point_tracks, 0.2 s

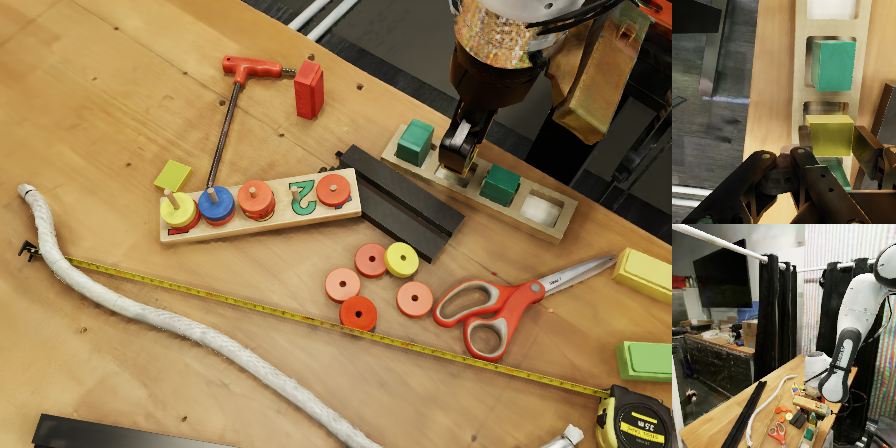R 135 -78 608, 0 46 89, -48 78 -40, 31. Camera 555, 0 -46 -89
0: (490.9, 71.7, 0.501)
1: (472.8, 133.2, 0.618)
2: (454.0, 168.3, 0.598)

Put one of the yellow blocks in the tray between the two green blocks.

0: (489.7, 73.5, 0.503)
1: (466.2, 145.2, 0.613)
2: (458.9, 158.9, 0.605)
